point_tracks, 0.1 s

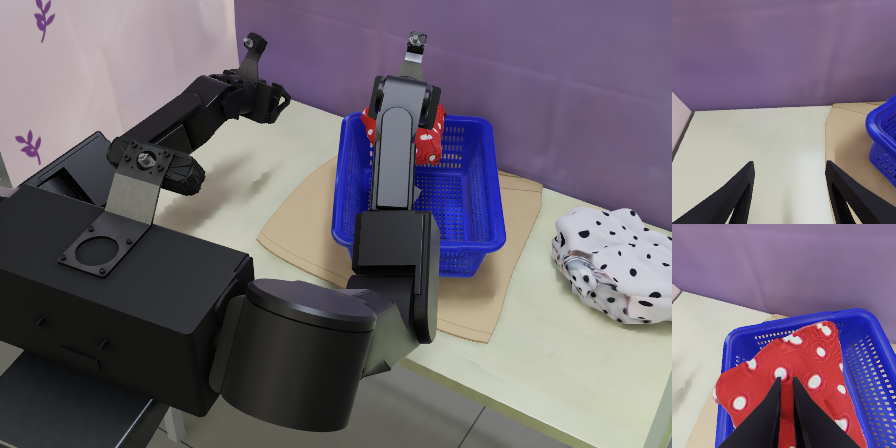R 112 -190 1431, 10 -6 99, 98 21 -8, 9. L -111 -227 1559, 50 -15 86, 83 37 -42, 55. Base. Camera 1027, 0 -75 -66
0: (404.0, 101.0, 1.312)
1: (396.7, 104.9, 1.433)
2: (414.2, 108.3, 1.430)
10: (232.4, 97.0, 1.456)
11: (290.2, 101.8, 1.543)
12: (256.2, 88.8, 1.574)
base: (0.000, 0.000, 0.000)

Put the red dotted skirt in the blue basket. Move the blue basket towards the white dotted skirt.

0: (404.7, 113.6, 1.332)
1: (399.7, 120.9, 1.452)
2: (411.9, 123.4, 1.450)
10: (232.7, 95.7, 1.455)
11: (290.8, 100.5, 1.542)
12: (256.3, 87.4, 1.573)
base: (0.000, 0.000, -0.001)
